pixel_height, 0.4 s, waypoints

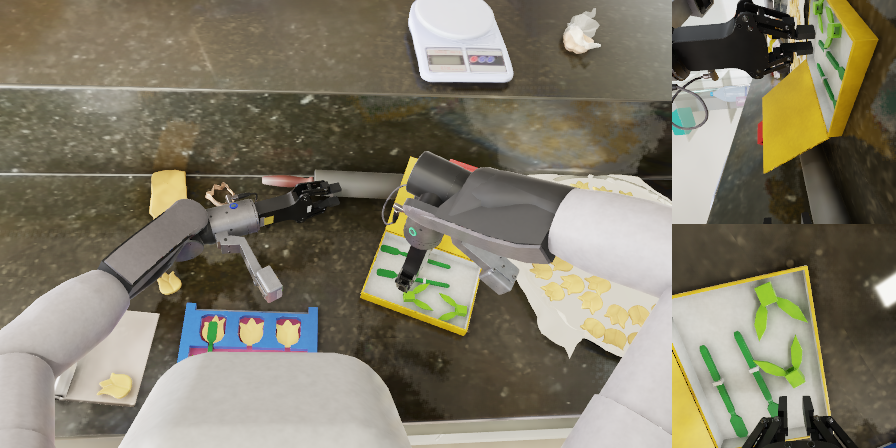R 192 797 440, 1 100 0, -54 0 -84, 13. L 62 760 584, 93 0 37, -2 100 5, 29. Camera 846, 7 82 57, 100 -9 0

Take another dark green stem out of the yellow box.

R444254045500471500499 L332196086500500500501
